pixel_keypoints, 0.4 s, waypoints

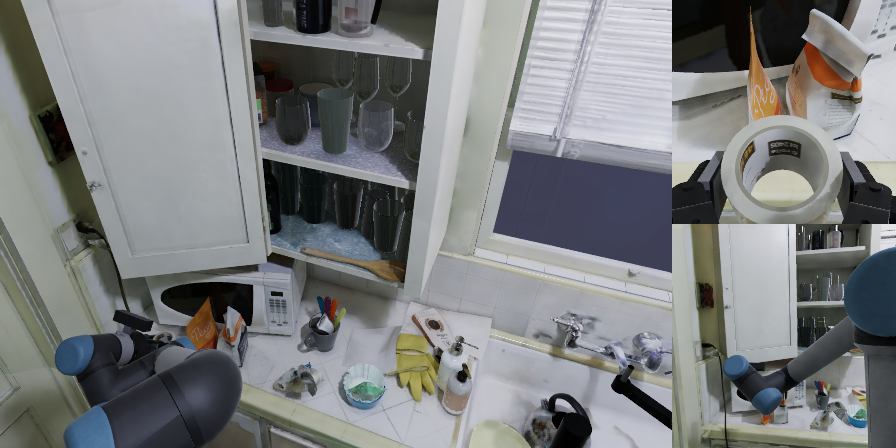R -445 308 1201, 29 15 95, 92 23 -32, 53. Camera 1192, 1 -81 -58

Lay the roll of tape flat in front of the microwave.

R279719477307703475319708486
